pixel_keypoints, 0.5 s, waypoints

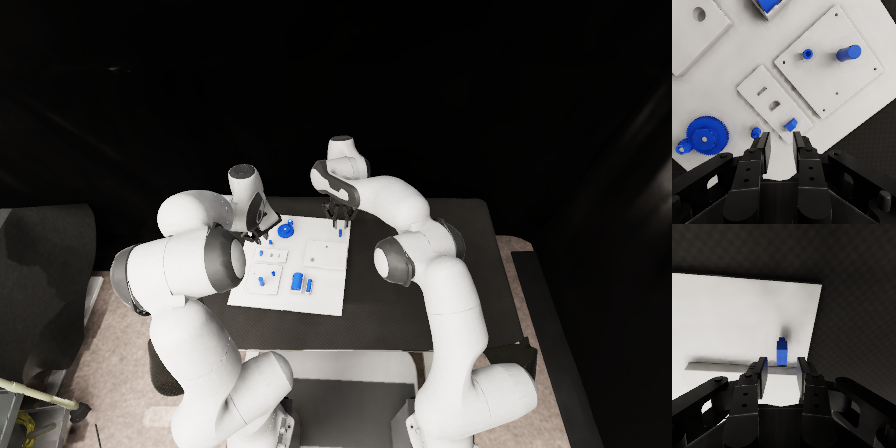R 17 -1 1384, 0 82 58, 100 2 -3, 28. L -252 46 1286, 0 57 82, -71 57 -40, 22. Camera 1202, 0 -57 -82

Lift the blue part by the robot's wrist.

R505461516499503517509503517 L420489500422524502430516499
